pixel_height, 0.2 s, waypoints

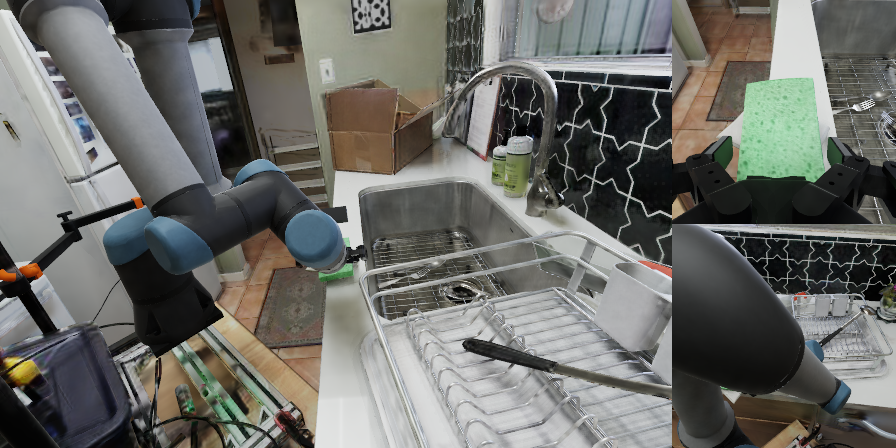R -59 392 621, 1 63 78, 100 0 -1, 85. Camera 435, -6 44 90, 99 14 0

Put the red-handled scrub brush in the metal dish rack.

R340240103500500500501
